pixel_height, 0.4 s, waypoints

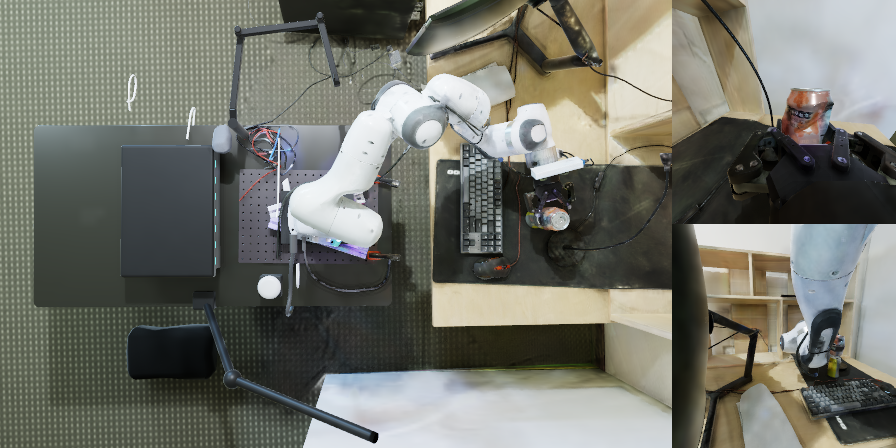R 642 1757 15, 25 14 -96, -97 4 -25, 71. Camera 1945, 0 100 0, 100 0 0

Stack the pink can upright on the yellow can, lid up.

R554220179500500500499
